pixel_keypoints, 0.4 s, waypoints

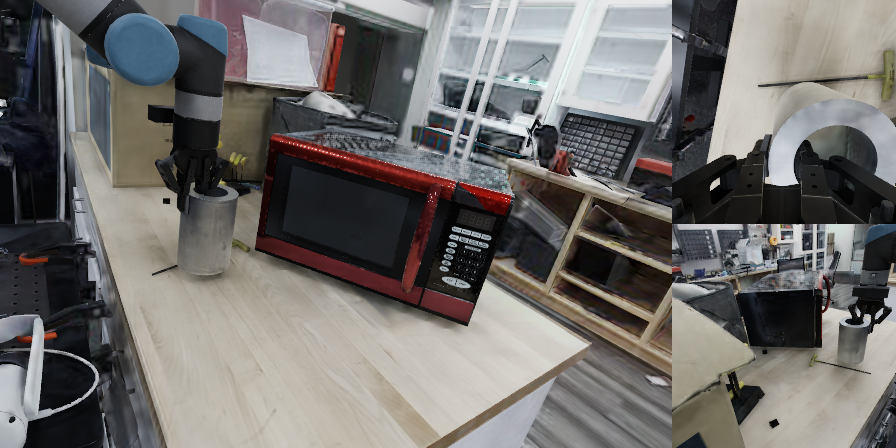R -264 -40 712, -20 91 36, 62 -16 77, 20. Camera 439, 19 -91 -37

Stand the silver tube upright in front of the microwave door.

R386398451375500467386497446
